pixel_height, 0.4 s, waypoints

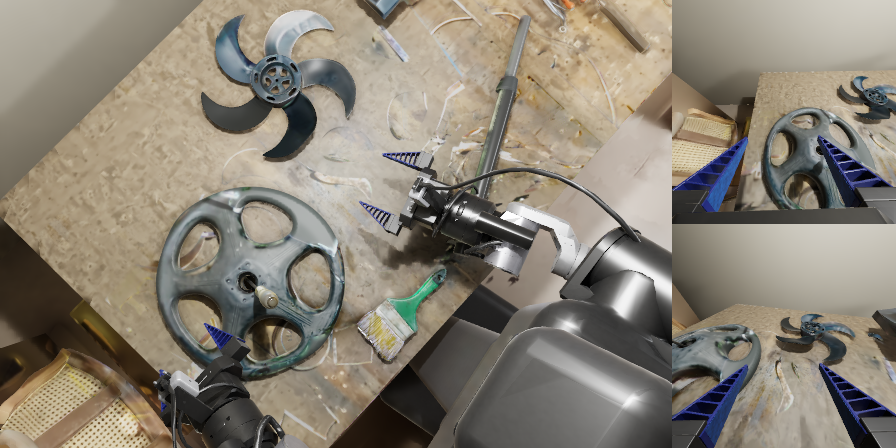R 77 1007 181, -87 26 42, 43 -1 90, 103. L -251 878 -131, -61 54 58, 68 0 73, 103. Camera 1166, 0 100 9, 100 0 0

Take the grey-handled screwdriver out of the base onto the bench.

L212346254513527521490
